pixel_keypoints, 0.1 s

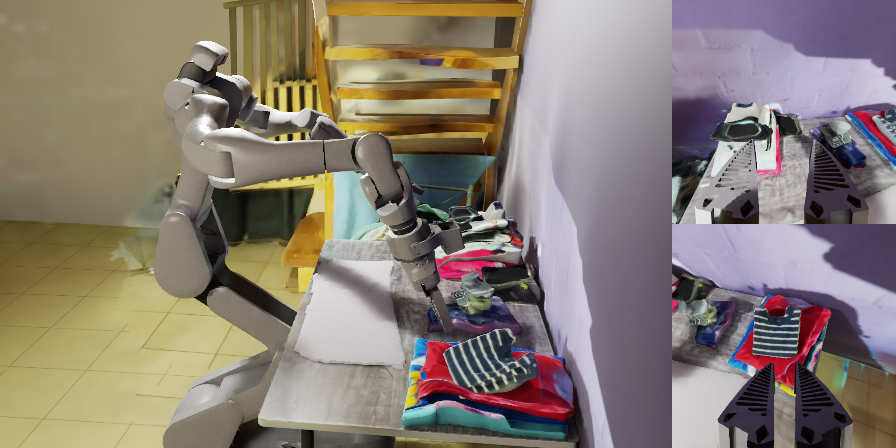R 223 197 1454, 38 81 45, 19 41 -89, 36. L 238 -81 2065, 83 56 -2, -24 32 -92, 98. Base. Camera 892, 0 -94 -34

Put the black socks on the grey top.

R589575500602630502612654498 L544425499575470497581451501 B500500500
